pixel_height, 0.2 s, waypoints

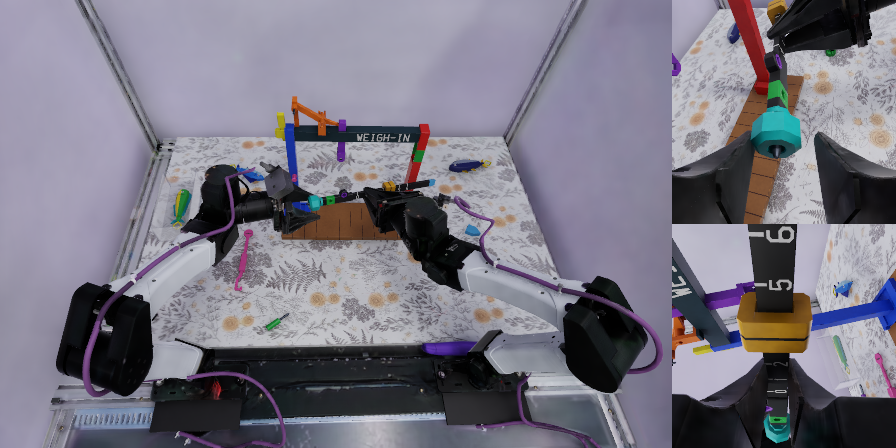R 93 656 537, -31 22 93, -1 97 -24, 16. L -35 649 497, 95 8 29, 28 17 -95, 46. Camera 899, 2 82 57, 100 -2 0

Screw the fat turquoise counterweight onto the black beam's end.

R371194243500500500484 L312203255472499490501
